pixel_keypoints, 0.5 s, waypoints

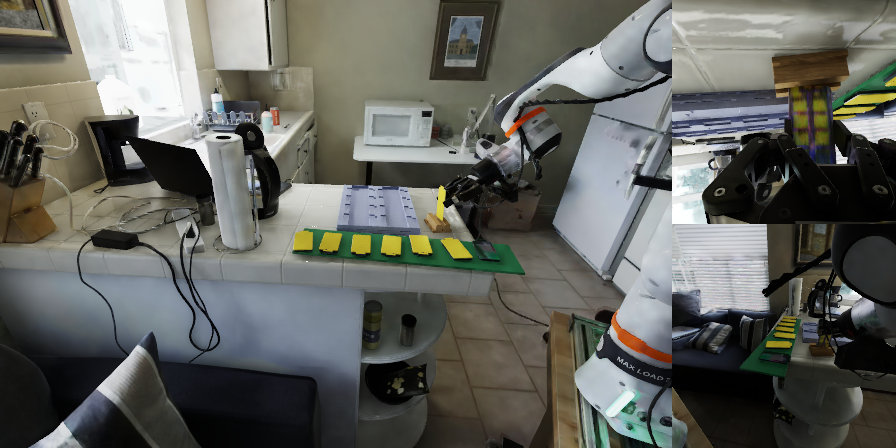R 318 -68 978, -81 57 13, 8 33 -94, 48. Camera 460, 1 -89 -45

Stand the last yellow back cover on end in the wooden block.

R641440506605473490608477529
